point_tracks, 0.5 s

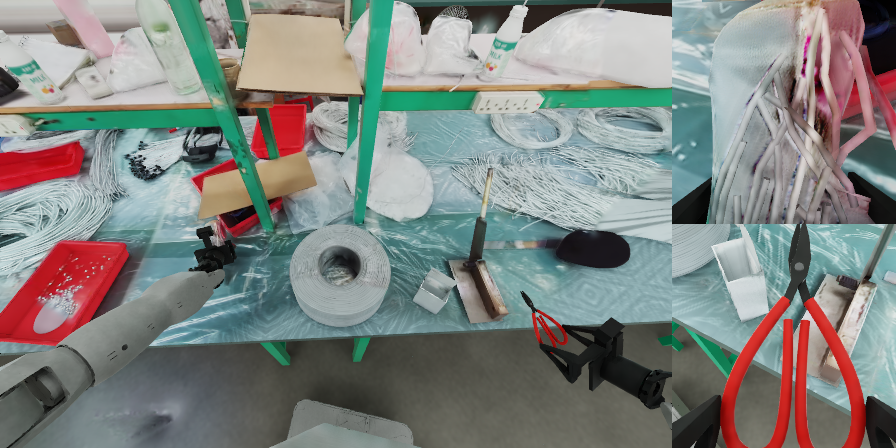R 502 261 613, -39 -20 90, 87 -40 29, 77. L -409 84 940, -27 -28 92, 94 -27 19, 69. Base. Head 12 54. Camera 886, 0 -58 -81
0: (629.4, 376.3, 0.505)
1: (543.2, 350.3, 0.598)
2: (570.2, 327.9, 0.627)
10: (213.3, 262.1, 0.830)
11: (231.6, 244.3, 0.949)
12: (205.3, 251.7, 0.932)
base: (0.000, 0.000, 0.000)
head: (0.205, 0.943)

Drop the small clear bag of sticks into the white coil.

0: (629.2, 376.2, 0.505)
1: (548.9, 345.6, 0.604)
2: (564.7, 332.4, 0.621)
10: (211.8, 261.9, 0.824)
11: (229.8, 244.2, 0.942)
12: (204.6, 251.1, 0.926)
